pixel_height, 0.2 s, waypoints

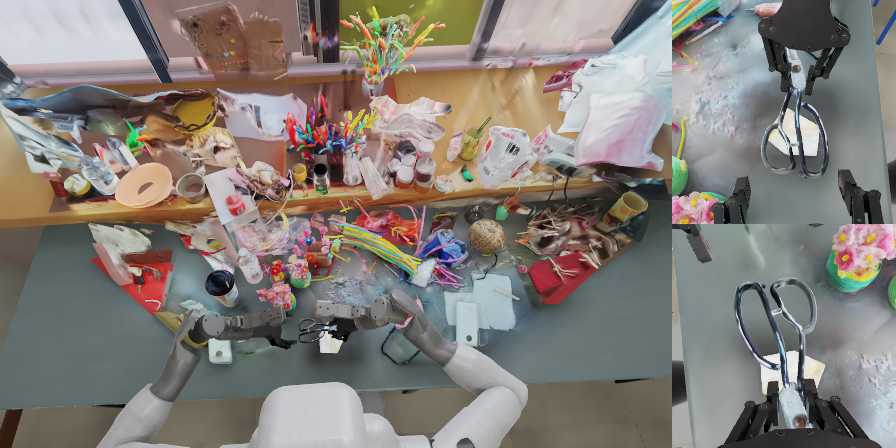R -13 1148 254, -57 82 3, 7 1 100, 21. L -130 1110 244, 73 67 15, 20 0 -98, 72. Camera 1323, 0 89 46, 100 0 0

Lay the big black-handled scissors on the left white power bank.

R331327181502498501479 L291328215500500500500
